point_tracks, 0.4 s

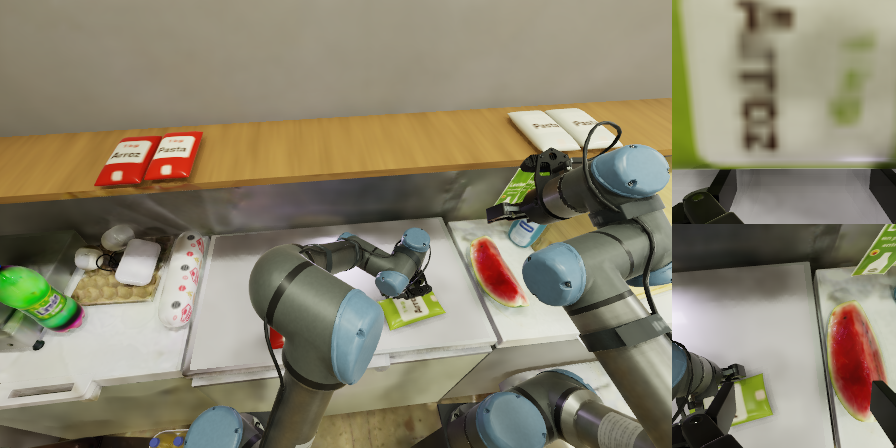R 404 -12 722, -2 20 98, 100 -2 3, 88. L 218 242 1062, 0 66 75, -95 23 -20, 88. Camera 973, 0 -66 -75
0: (542.4, 206.0, 0.604)
1: (485.0, 219.5, 0.720)
2: (530.0, 218.7, 0.724)
10: (404.7, 275.5, 0.972)
11: (384.6, 298.2, 1.052)
12: (413.0, 289.7, 1.073)

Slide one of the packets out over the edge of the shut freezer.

10: (414.1, 291.1, 0.936)
11: (391.2, 308.7, 1.027)
12: (423.5, 309.4, 1.025)
